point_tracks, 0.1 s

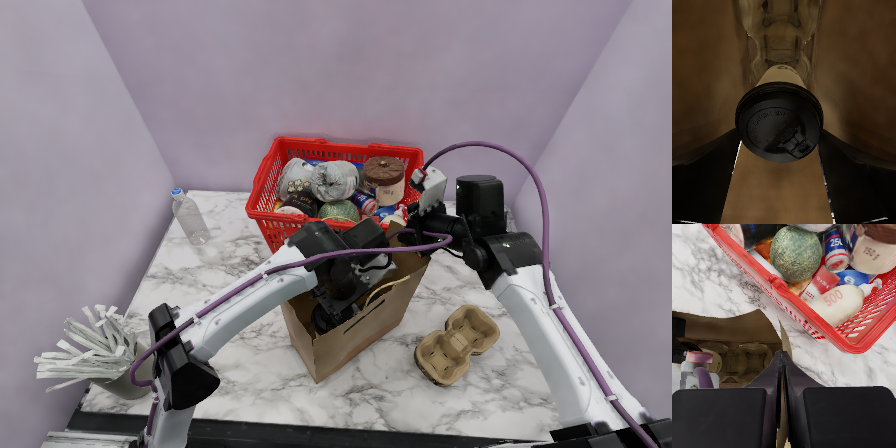R 139 23 682, -55 -19 81, 79 -42 44, 2. L -2 182 684, 18 51 84, 59 63 -50, 77. Camera 833, 1 -65 -76
0: (451.3, 249.3, 0.585)
1: (399.3, 237.2, 0.678)
2: (406.7, 232.6, 0.687)
10: (323.1, 292.4, 0.582)
11: (349.4, 330.1, 0.659)
12: (322.0, 294.1, 0.708)

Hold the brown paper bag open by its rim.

0: (451.3, 249.2, 0.585)
1: (399.6, 237.1, 0.678)
2: (406.4, 232.8, 0.687)
10: (324.2, 293.8, 0.594)
11: (348.2, 331.2, 0.671)
12: (321.7, 296.9, 0.718)
